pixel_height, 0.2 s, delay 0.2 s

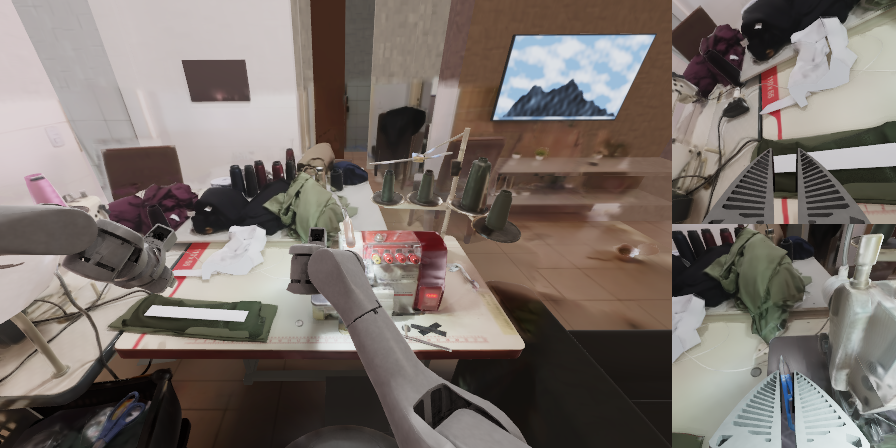R -42 526 631, 3 65 76, 100 0 -4, 15. L -457 489 541, -31 73 60, 89 44 -8, 29. Base. Camera 645, 0 51 86, 100 1 0

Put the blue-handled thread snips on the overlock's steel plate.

R322269119500500500485 L164281157500500500501 B500500500
